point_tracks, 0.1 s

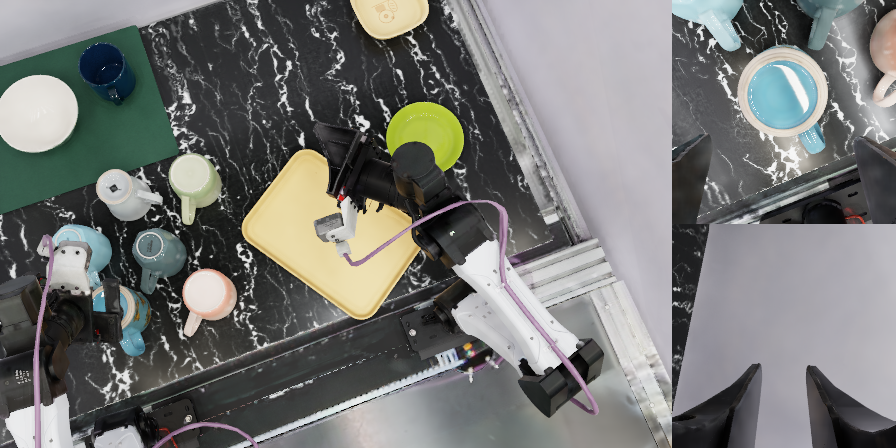R -19 -129 1026, -88 -33 35, -27 -28 -92, 29. L -390 134 1091, 3 -36 93, 100 7 0, 88. Camera 1306, 0 -21 -98
0: (396.5, 161.5, 0.984)
1: (328.0, 143.8, 1.049)
2: (318.6, 130.9, 1.004)
10: (59.0, 348.9, 0.979)
11: (123.7, 311.0, 1.090)
12: (55.5, 306.0, 1.091)

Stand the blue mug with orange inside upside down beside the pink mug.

done
